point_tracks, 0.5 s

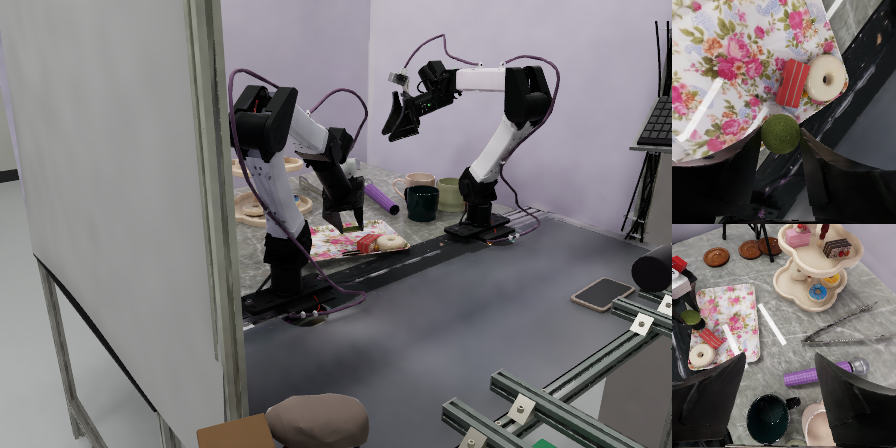R 143 -254 1576, -93 37 0, -15 -35 92, 87. L 37 2 1372, 34 59 74, 94 -15 -31, 45. Camera 583, 0 -93 -36
0: (428.6, 115.2, 1.577)
1: (392.6, 135.6, 1.527)
2: (383.7, 127.6, 1.626)
10: (334.3, 193.4, 1.284)
11: (364.5, 222.7, 1.362)
12: (338.9, 226.9, 1.382)

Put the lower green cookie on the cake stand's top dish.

0: (428.7, 115.2, 1.576)
1: (392.7, 135.7, 1.526)
2: (383.7, 127.6, 1.626)
10: (324.6, 165.2, 1.304)
11: (346.7, 192.4, 1.401)
12: (323.2, 195.8, 1.409)
